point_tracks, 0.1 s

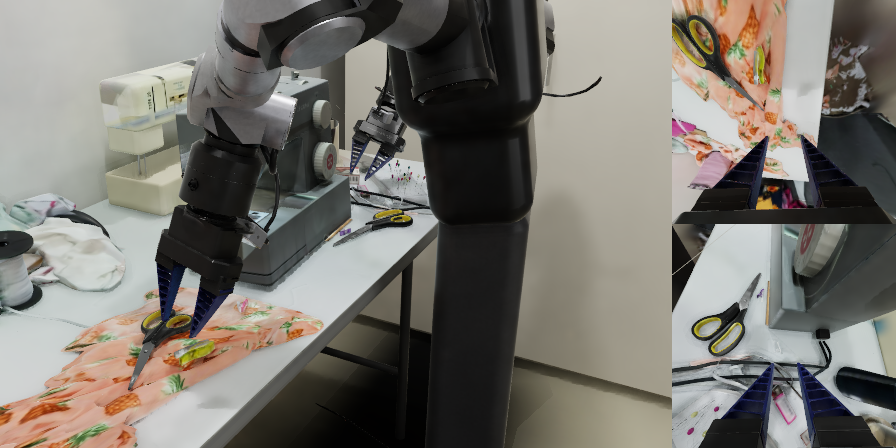R 53 -114 1578, -46 87 -17, -88 -42 23, 35. L -197 125 896, -27 94 23, 80 35 -49, 49. Camera 586, 0 -92 -39
0: (383.7, 127.5, 1.598)
1: (370.4, 178.0, 1.571)
2: (348.6, 168.0, 1.584)
10: (202.2, 234.0, 0.868)
11: (200.2, 333.5, 0.879)
12: (162.7, 310.8, 0.913)

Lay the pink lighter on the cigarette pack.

0: (377.5, 124.4, 1.623)
1: (373.9, 177.5, 1.618)
2: (350.9, 170.6, 1.619)
10: (202.1, 234.0, 0.868)
11: (200.5, 333.7, 0.879)
12: (162.3, 310.6, 0.914)
